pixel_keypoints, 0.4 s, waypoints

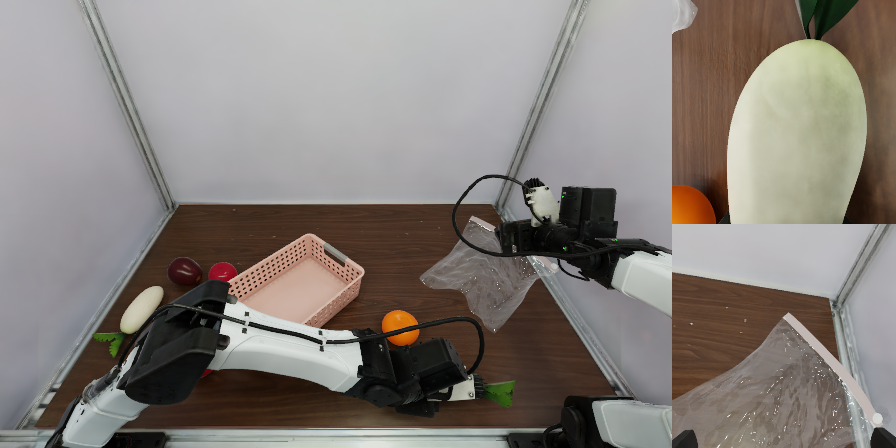R 402 10 694, 2 -16 99, 99 -16 -5, 95. L 174 297 612, 50 34 80, -5 93 -37, 45. Camera 651, 0 -78 -63

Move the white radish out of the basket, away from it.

R720525500657513500710501500 L571736498591765495589699503
